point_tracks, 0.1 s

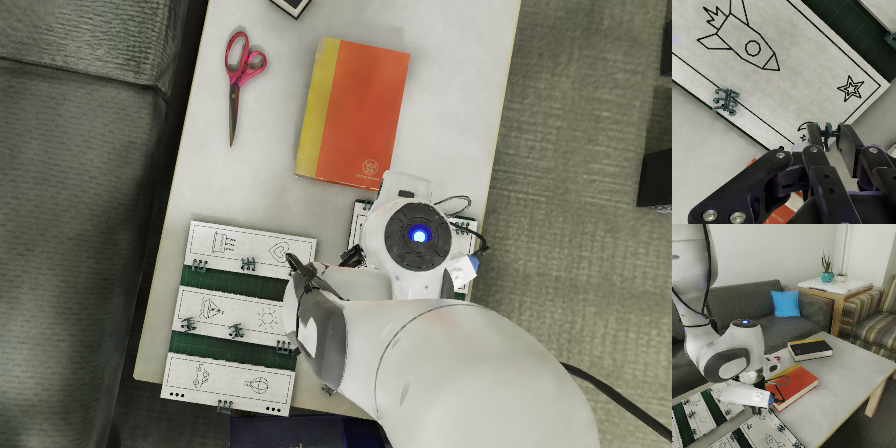R 65 29 886, -4 5 100, -86 50 -7, 20. Camera 965, 5 -5 -100
0: (386.2, 240.2, 0.766)
1: (386.9, 235.8, 0.887)
2: (365.4, 248.3, 0.885)

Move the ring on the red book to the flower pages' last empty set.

0: (393.9, 258.3, 0.765)
1: (390.2, 253.2, 0.885)
2: (374.9, 261.0, 0.883)
